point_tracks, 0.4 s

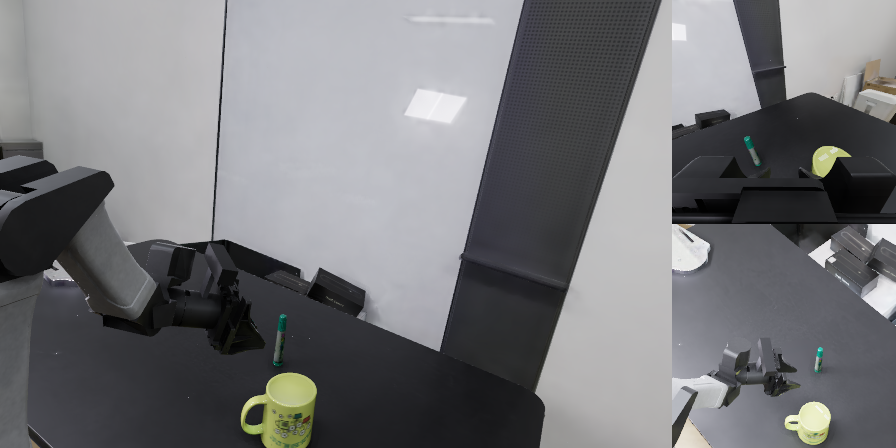R -145 200 735, 79 22 57, 46 39 -79, 42. Camera 559, 14 -95 -28
0: (186.6, 332.6, 0.666)
1: (249.1, 326.7, 0.759)
2: (259.9, 348.2, 0.710)

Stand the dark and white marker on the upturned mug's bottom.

0: (205.5, 319.9, 0.702)
1: (248.7, 326.5, 0.808)
2: (265.5, 342.3, 0.765)
